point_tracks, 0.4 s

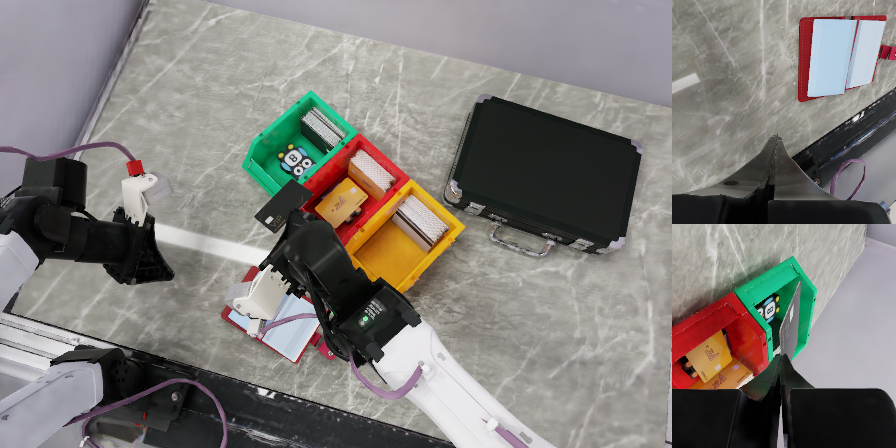R -64 -5 642, -57 -34 74, -46 -62 -64, 1. L -261 70 676, 60 14 79, 73 30 -61, 0. Camera 766, 0 -27 -96
0: (340.2, 252.5, 0.553)
1: (296.5, 225.0, 0.649)
2: (289.1, 216.2, 0.635)
10: (85.9, 264.0, 0.582)
11: (170.5, 271.7, 0.670)
12: (164.1, 266.9, 0.682)

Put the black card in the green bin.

0: (332.4, 202.1, 0.555)
1: (293.8, 187.3, 0.656)
2: (286.1, 177.9, 0.645)
10: (83.2, 263.6, 0.575)
11: (169.6, 270.5, 0.663)
12: (163.3, 265.6, 0.675)
